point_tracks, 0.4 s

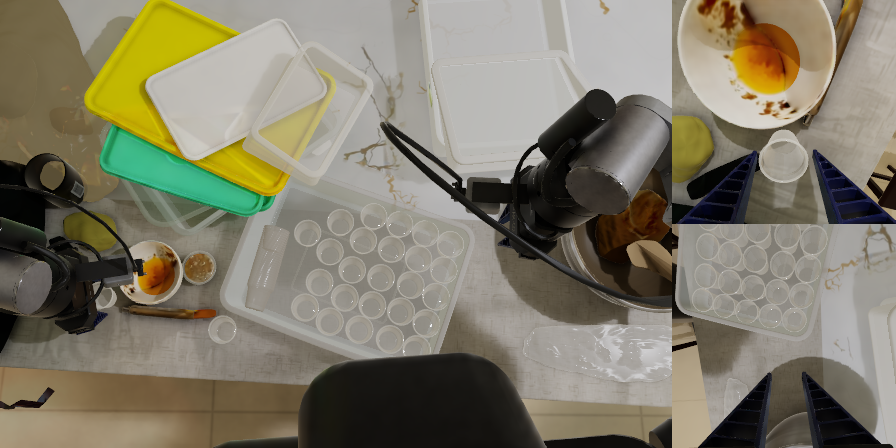R 240 11 922, -26 30 92, 10 -94 34, 33. L -381 117 1035, 16 19 97, 25 94 -23, 57. Camera 1068, 0 -23 -97
0: (550.0, 203.8, 0.812)
1: (502.2, 249.0, 0.913)
2: (502.7, 214.4, 0.931)
10: (57.0, 289.6, 0.919)
11: (104.2, 320.0, 1.026)
12: (96.3, 273.6, 1.044)

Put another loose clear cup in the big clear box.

0: (549.8, 203.8, 0.812)
1: (502.2, 248.8, 0.913)
2: (502.7, 214.6, 0.931)
10: (57.0, 289.3, 0.920)
11: (103.3, 313.5, 1.030)
12: (97.1, 278.6, 1.043)
